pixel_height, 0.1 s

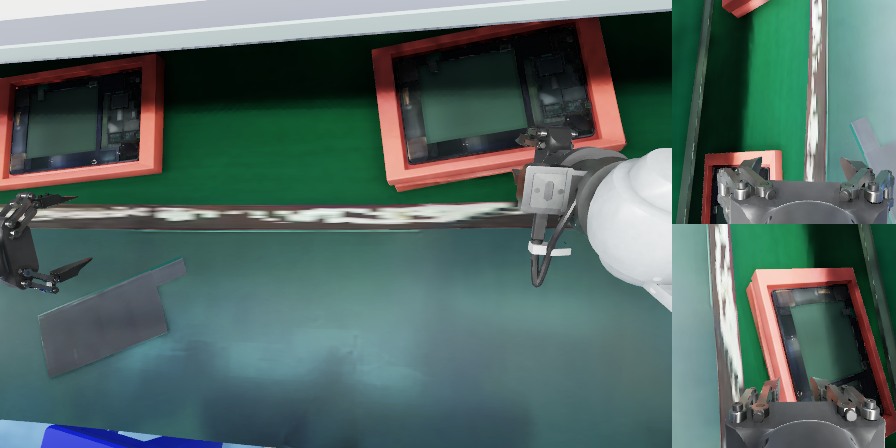R 73 722 224, -23 87 44, 13 -42 90, 38. L -515 680 148, 29 85 44, 0 46 -89, 89. Camera 853, -22 96 20, 98 22 0

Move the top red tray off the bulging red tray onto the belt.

R524156111499480493498 L079231172499503503500
